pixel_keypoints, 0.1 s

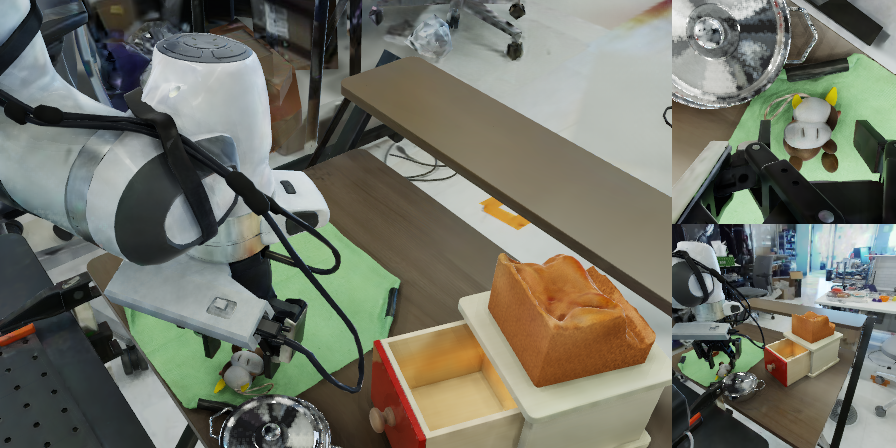R -97 138 732, -1 78 63, -93 -24 29, 66. Camera 614, 0 -77 -64

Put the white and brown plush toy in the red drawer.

R402579512432712522392692505
